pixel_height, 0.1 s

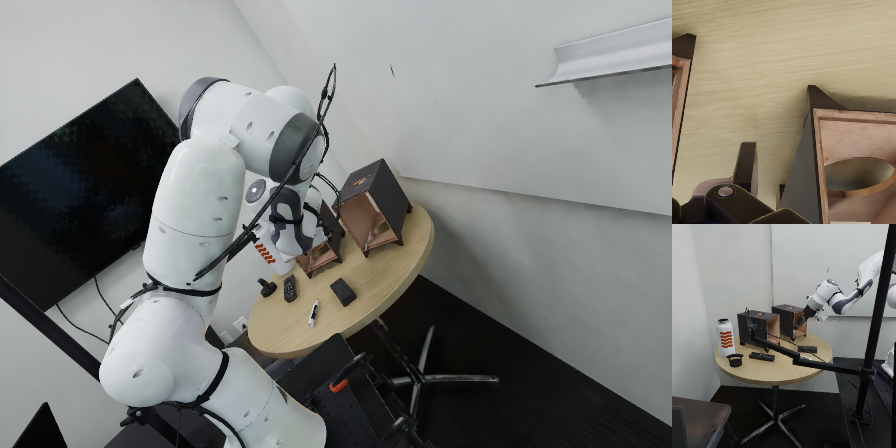R -340 427 1061, -5 83 56, -100 -3 -5, 84. Camera 579, -22 34 92, 84 54 0

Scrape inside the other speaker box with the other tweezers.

R319246160498500496499
